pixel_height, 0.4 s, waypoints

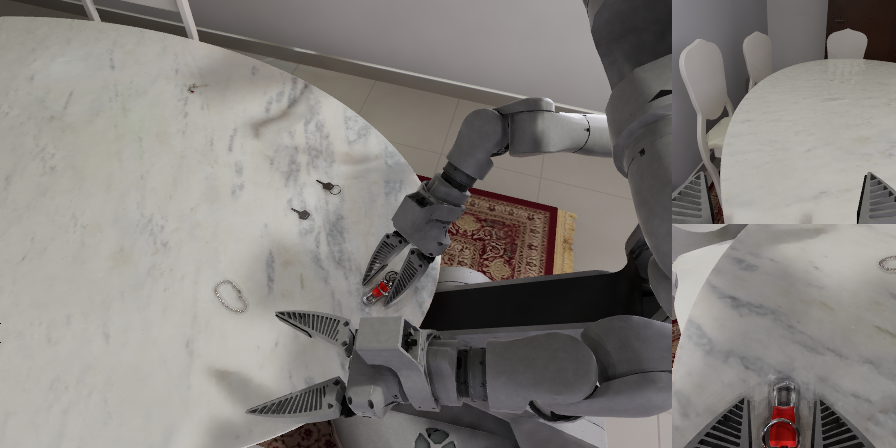R 80 772 437, -49 77 -42, -65 0 76, 49. L -84 590 227, -92 34 18, 19 0 98, 119. Camera 790, 0 79 61, 100 0 0

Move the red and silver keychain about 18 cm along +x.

R379289018500501501451
